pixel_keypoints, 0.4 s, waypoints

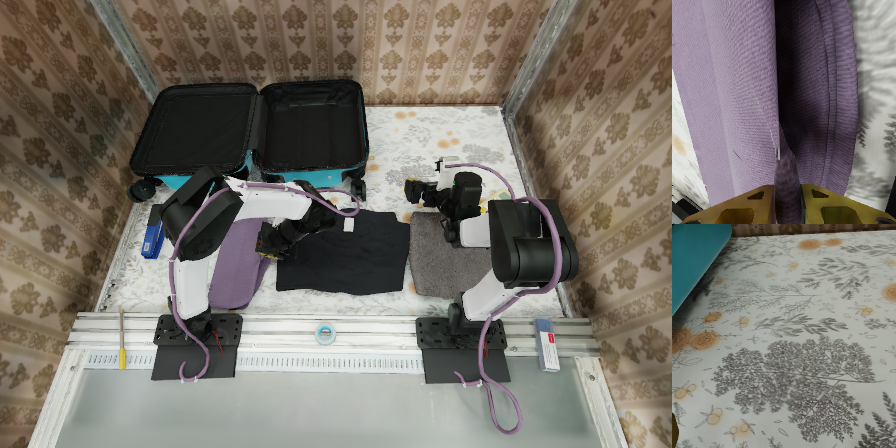R 247 -117 940, -22 -58 79, 98 -11 19, 93. L -182 71 901, -57 40 72, 82 33 47, 9. Camera 855, -2 -50 -87

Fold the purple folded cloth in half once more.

R613471500 L453513499435542498428539502
